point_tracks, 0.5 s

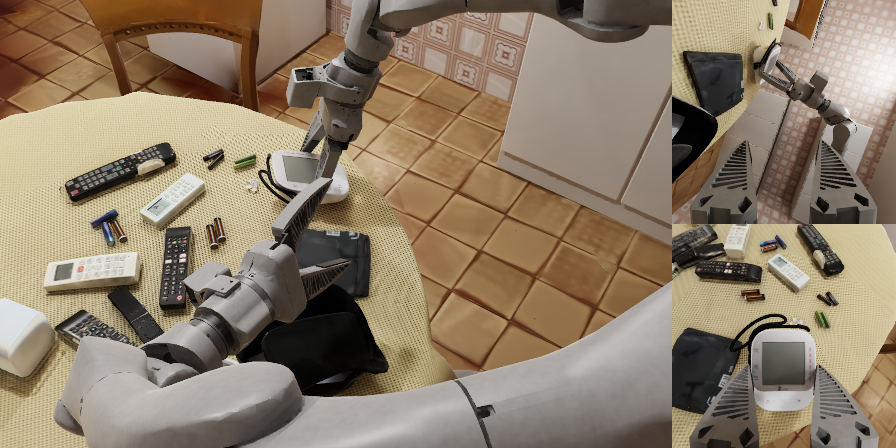R -45 -94 1175, -34 67 66, -18 -74 65, 109. L -4 1 886, 55 -51 66, -19 -85 -49, 119. Camera 865, 0 -66 -75
0: (333.3, 121.3, 1.096)
1: (317.2, 197.6, 1.133)
2: (305.8, 148.7, 1.217)
10: (279.2, 273.6, 0.807)
11: (322.6, 180.2, 0.852)
12: (342.3, 266.3, 0.920)

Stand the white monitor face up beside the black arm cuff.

0: (334.4, 127.0, 1.104)
1: (316.8, 194.5, 1.155)
2: (309.0, 161.0, 1.213)
10: (279.2, 273.5, 0.806)
11: (322.5, 179.8, 0.852)
12: (342.3, 266.6, 0.920)
